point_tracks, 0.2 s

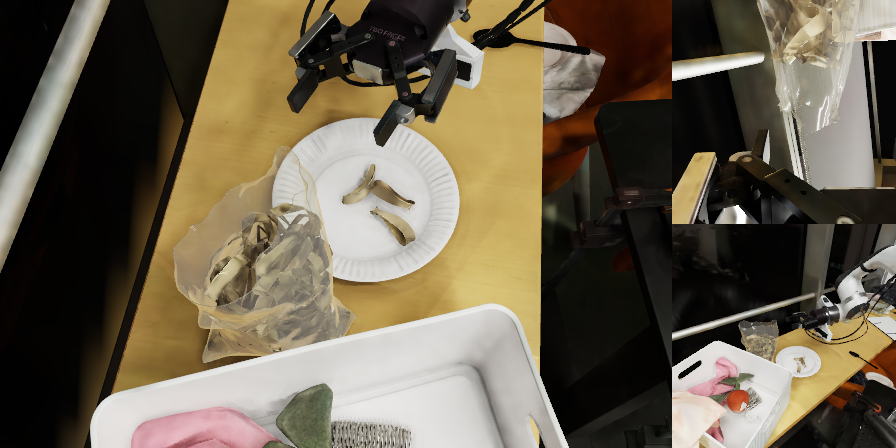R -3 -90 604, -52 80 -31, 83 38 -40, 88. Camera 729, 0 -45 -89
0: (398.6, 28.6, 0.641)
1: (284.8, 104.8, 0.626)
2: (385.1, 144.1, 0.583)

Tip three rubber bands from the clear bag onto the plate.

0: (397.3, 28.9, 0.641)
1: (283.6, 105.1, 0.626)
2: (383.5, 144.5, 0.583)
